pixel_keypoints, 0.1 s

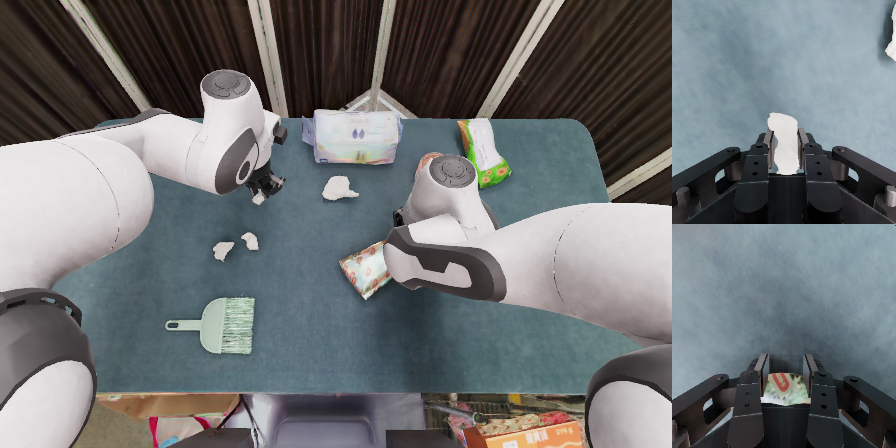R 170 49 847, -2 40 92, 56 76 -32, 32. L -173 -76 823, -5 39 92, 93 34 -10, 20. Camera 833, 1 -38 -93

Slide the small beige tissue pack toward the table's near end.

R566523480549537484564562485 L396422543413463539406459537
